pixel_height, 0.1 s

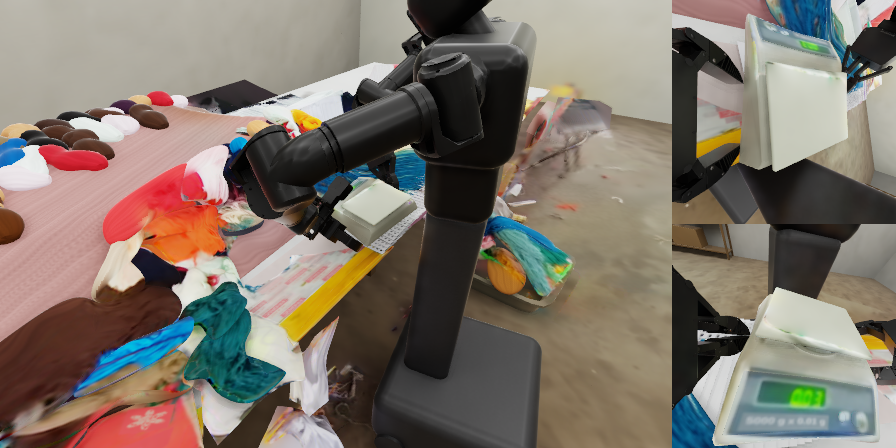R 183 640 1134, 33 74 -58, -65 62 43, 0. L 43 694 954, 52 71 47, 63 5 -78, 94. Camera 736, 0 56 83, 100 0 0

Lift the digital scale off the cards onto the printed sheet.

R390194100498502502500 L349237051503504498500
